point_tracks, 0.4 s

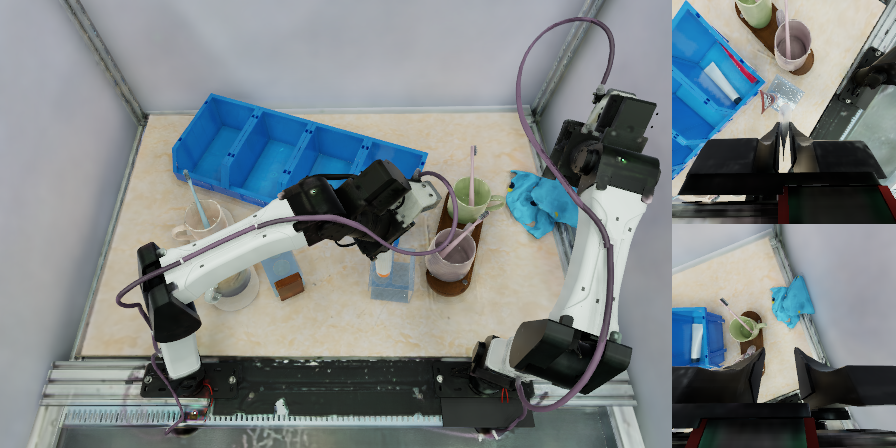R 423 -96 792, 29 -25 92, 93 32 -20, 48. L 91 35 805, 56 13 82, 45 78 -44, 12. Camera 964, -3 -49 -87
0: (583.2, 182.0, 0.681)
1: (548.6, 166.1, 0.799)
2: (586.9, 177.0, 0.785)
10: (350.7, 235.4, 0.707)
11: (389.7, 249.6, 0.798)
12: (380.9, 235.8, 0.812)

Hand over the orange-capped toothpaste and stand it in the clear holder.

0: (583.3, 181.9, 0.681)
1: (548.9, 166.2, 0.799)
2: (586.7, 177.0, 0.785)
10: (349.4, 237.9, 0.719)
11: (386.8, 249.2, 0.811)
12: (381.5, 240.7, 0.820)
